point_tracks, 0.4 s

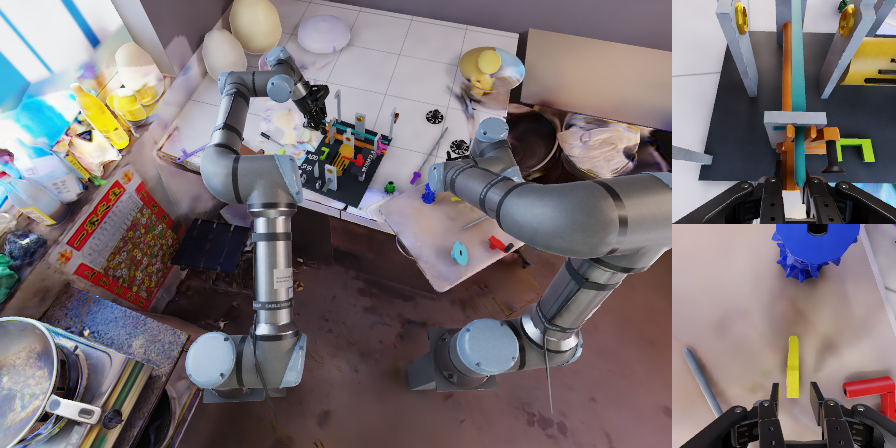R 442 -100 1201, 13 46 88, -4 -88 47, 34. L -43 -346 1336, 46 57 68, -42 81 -40, 18. Camera 1068, -2 -47 -89
0: (476.6, 172.8, 1.096)
1: (470.6, 200.8, 1.189)
2: (467.1, 187.1, 1.214)
10: (308.0, 104.4, 1.254)
11: (322.2, 134.0, 1.328)
12: (326.7, 126.7, 1.344)

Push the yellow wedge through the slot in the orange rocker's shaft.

0: (476.4, 174.7, 1.102)
1: (470.5, 202.5, 1.195)
2: (467.0, 188.7, 1.221)
10: (307.9, 104.4, 1.254)
11: (323.3, 132.2, 1.332)
12: (325.6, 128.4, 1.340)
